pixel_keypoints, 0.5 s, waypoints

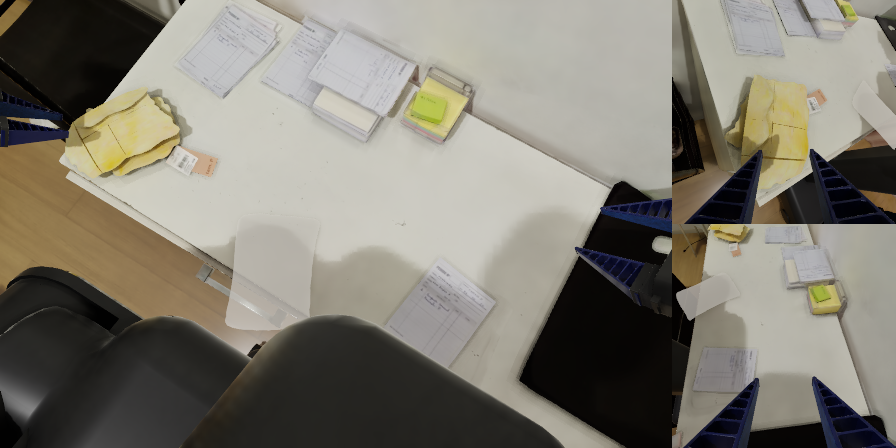R 283 8 507, -58 -26 77, 60 -78 19, 54. L -391 -141 658, 76 -2 64, 52 61 -60, 49. Camera 699, 0 -23 -97

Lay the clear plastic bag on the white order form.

R878566500741553499777469501 L133437462241457443233455473
